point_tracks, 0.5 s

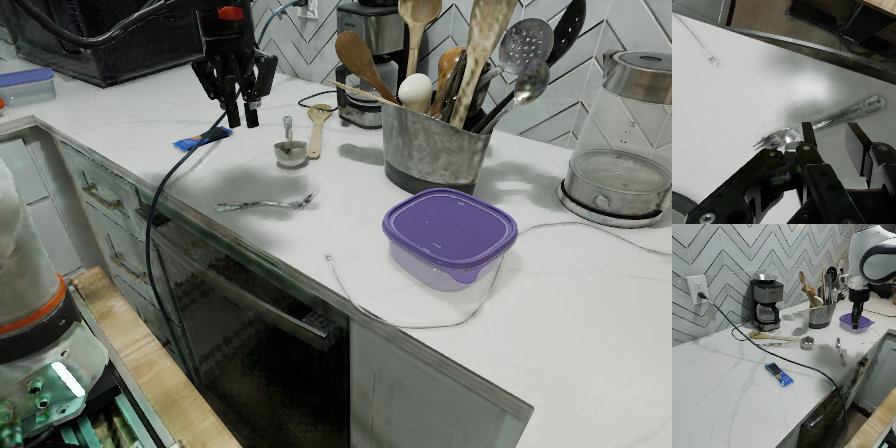R -140 -157 669, 9 92 38, -91 -8 41, 29. Camera 430, -2 -81 -58
0: (228.5, 32.7, 0.623)
1: (256.6, 119.1, 0.659)
2: (229.8, 119.5, 0.679)

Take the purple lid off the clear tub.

0: (322.9, 69.7, 0.539)
1: (348.6, 157.0, 0.609)
2: (314.0, 164.7, 0.597)
